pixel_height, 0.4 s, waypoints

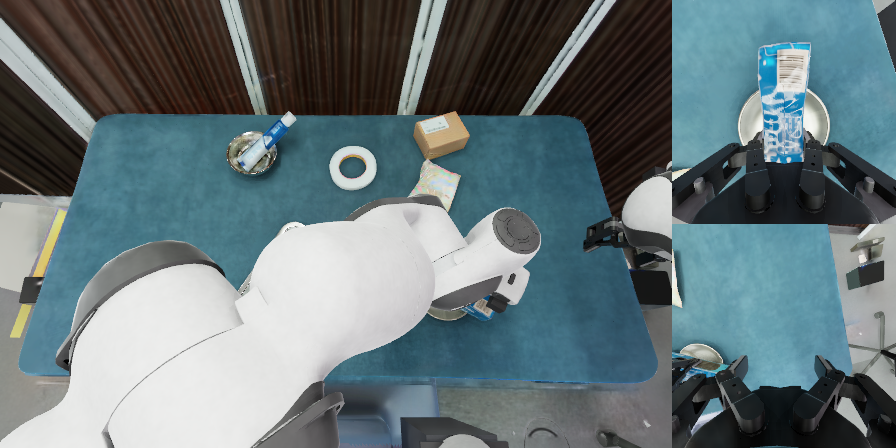R 498 634 204, 0 100 0, 96 0 -29, 85. L 239 786 178, 0 100 0, -53 0 -85, 40. Camera 831, -1 92 38, 100 1 0

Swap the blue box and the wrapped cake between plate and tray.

R613253196500500500499 L449286045500501500532
